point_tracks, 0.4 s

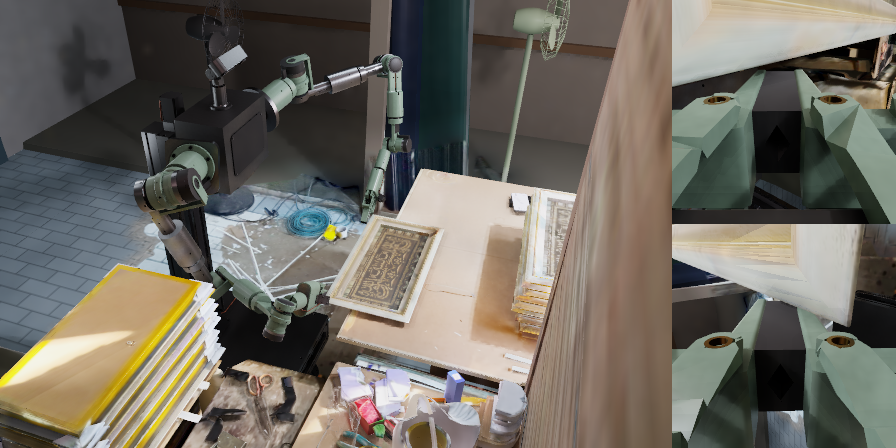R -44 221 1883, 28 2 96, -21 98 4, 0. L 108 -19 2232, -29 90 -34, -18 -40 -90, 0. Camera 1272, 0 -83 -56
0: (310.0, 297.2, 1.768)
1: (322.8, 290.3, 1.883)
2: (321.5, 296.4, 1.884)
10: (373.1, 191.1, 2.272)
11: (364.3, 218.0, 2.223)
12: (365.0, 220.1, 2.241)

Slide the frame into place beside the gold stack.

0: (335.6, 294.5, 1.768)
1: (346.2, 290.1, 1.884)
2: (344.9, 296.2, 1.884)
10: (391.5, 189.8, 2.266)
11: (383.5, 217.7, 2.224)
12: (384.2, 219.5, 2.242)
